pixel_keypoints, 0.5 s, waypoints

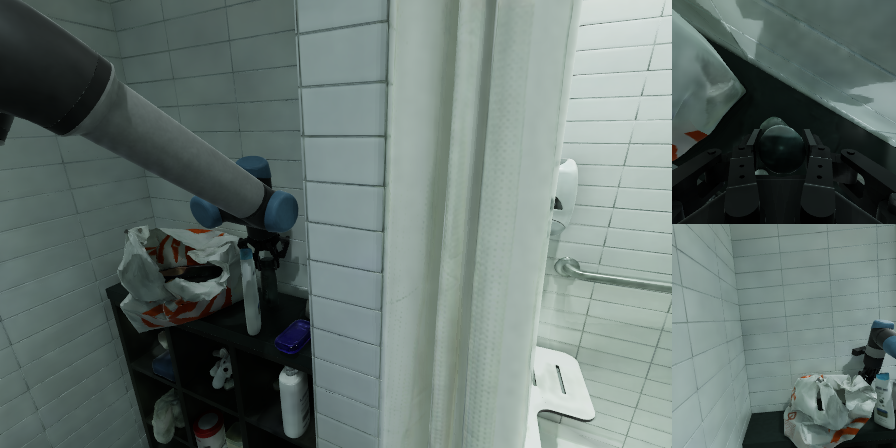R -188 109 884, 0 82 57, 100 -4 7, 36. Camera 798, -2 -95 -31

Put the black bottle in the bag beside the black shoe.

R424491485426546489433545486
